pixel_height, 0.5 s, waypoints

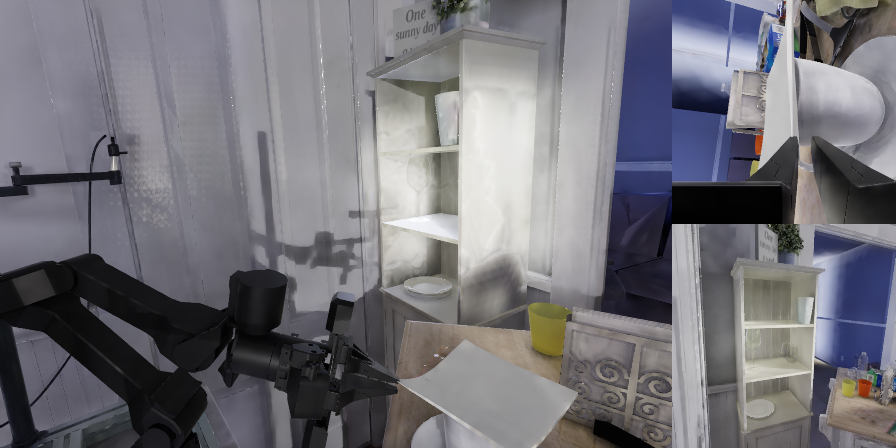R 51 272 356, 97 23 -11, -25 95 -20, 7. Camera 402, -1 19 98, 100 5 0

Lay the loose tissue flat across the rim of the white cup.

R388382130500499500523
